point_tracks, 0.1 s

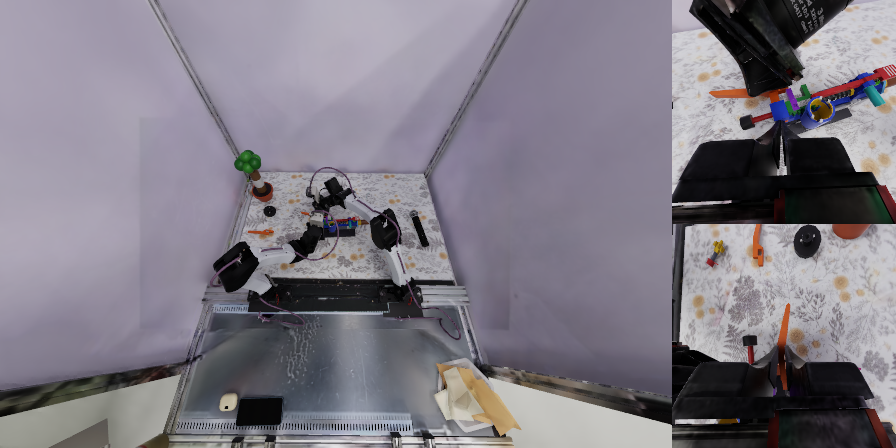R -110 -56 1029, -83 29 49, 6 -81 58, 13. L -79 12 992, 21 -62 75, 98 19 -12, 0. Camera 972, 0 -50 -87
0: (333.7, 205.7, 0.971)
1: (314.5, 215.8, 1.019)
2: (315.3, 210.9, 1.039)
10: (313.3, 242.8, 0.901)
11: (322.3, 226.7, 0.990)
12: (318.5, 225.9, 0.993)

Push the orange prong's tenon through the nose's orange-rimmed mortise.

0: (333.7, 205.8, 0.971)
1: (314.4, 216.8, 1.016)
2: (315.4, 210.1, 1.042)
10: (313.4, 242.8, 0.901)
11: (322.3, 226.7, 0.990)
12: (318.5, 225.9, 0.993)
